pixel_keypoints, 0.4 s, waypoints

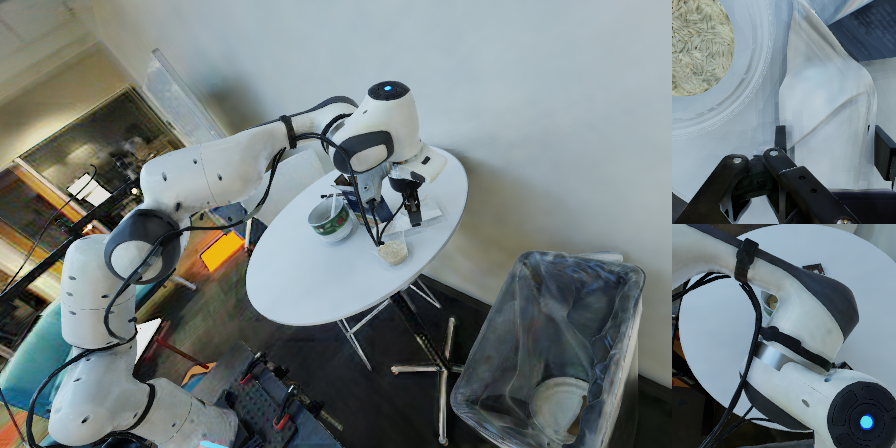R 192 -26 808, 30 59 75, -3 -78 63, 60. Camera 519, -50 -71 -50

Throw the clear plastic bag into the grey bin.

R556393443570459460567441432
